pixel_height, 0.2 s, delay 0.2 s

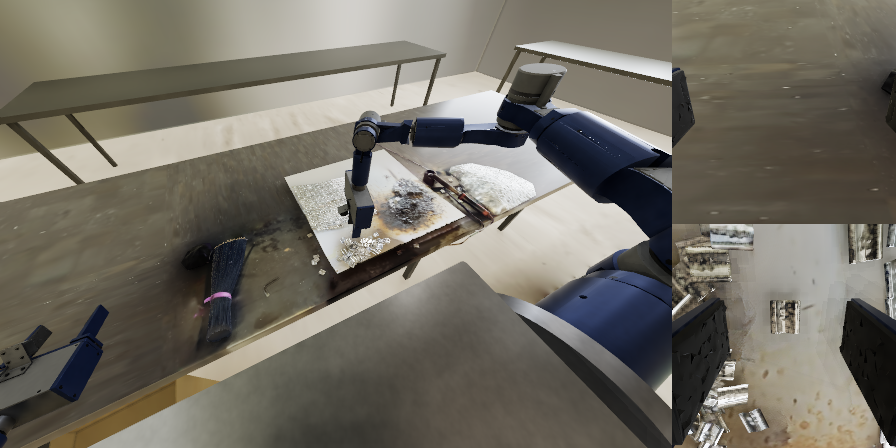R 60 540 440, -1 100 1, -16 -1 99, 51. L -529 459 124, -40 36 85, 91 1 42, 86. Base. Head -25 50. Camera 594, 0 76 64, 100 0 0

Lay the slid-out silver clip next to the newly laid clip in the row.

R354229047500500500480 L072324135500500500500 B500500500
